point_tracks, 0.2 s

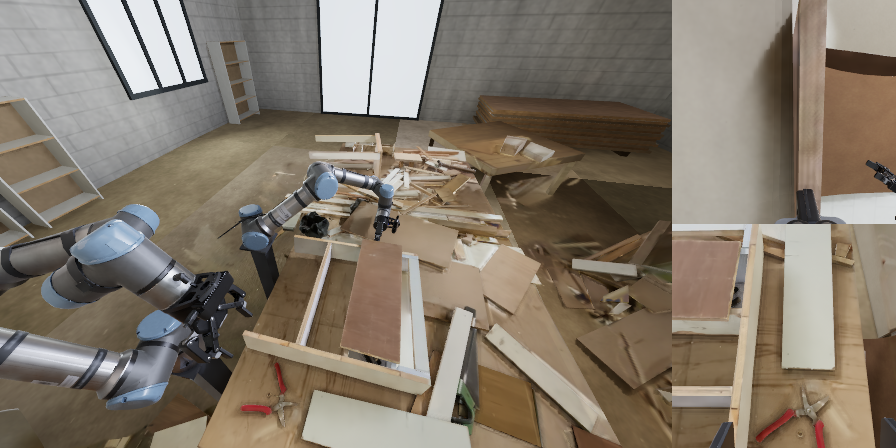R -210 247 508, 47 72 50, -18 64 -75, 87. L 203 86 1145, -29 62 -73, 2 -76 -65, 0. Camera 929, 0 -77 -64
0: (199.1, 306.0, 0.448)
1: (252.0, 312.9, 0.549)
2: (228.3, 361.7, 0.468)
10: (380.3, 226.1, 1.233)
11: (376.9, 239.7, 1.139)
12: (376.4, 242.6, 1.152)

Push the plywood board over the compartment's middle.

10: (380.1, 227.3, 1.218)
11: (376.6, 241.3, 1.124)
12: (376.0, 244.1, 1.138)
